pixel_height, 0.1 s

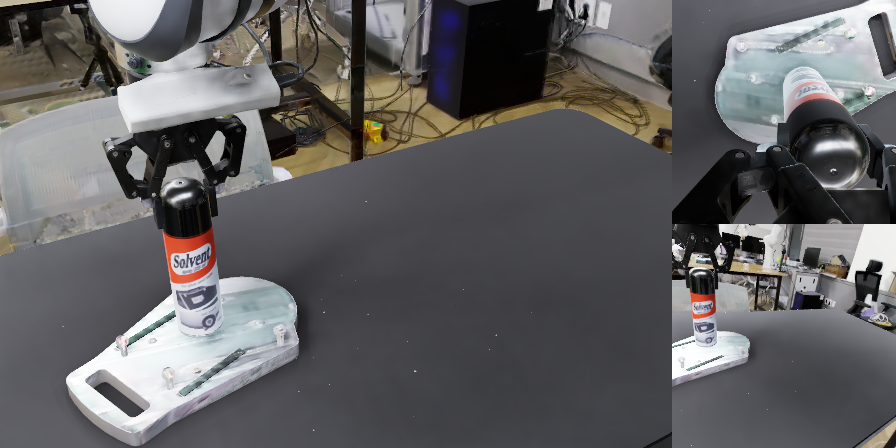R -157 418 682, 0 100 2, -91 1 -42, 52. Camera 611, 0 54 84, 100 0 0

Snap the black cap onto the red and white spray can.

R183197213498500500459
